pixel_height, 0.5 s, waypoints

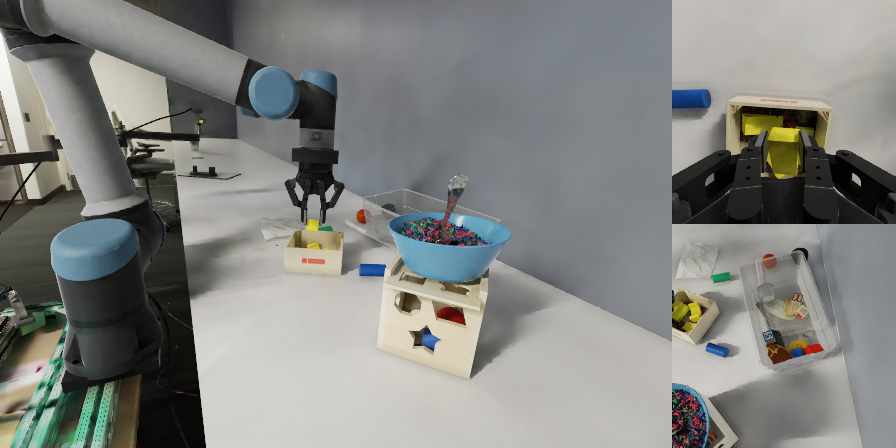R -41 224 715, -2 100 -3, -100 -2 -3, 27. Camera 355, 1 32 95, 100 -5 0

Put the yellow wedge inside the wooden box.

R311249052500500501473
